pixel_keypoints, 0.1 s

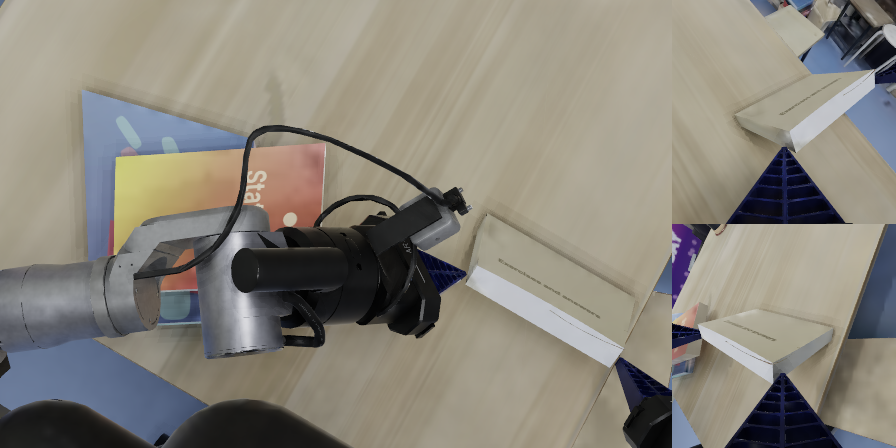R 286 140 1046, -34 -57 74, 86 12 49, 0. L 123 51 1063, 76 -1 65, 38 81 -44, 0. Camera 1161, 0 -18 -98

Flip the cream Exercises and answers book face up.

R835874499756750498771751498 L524637495618644493610618493
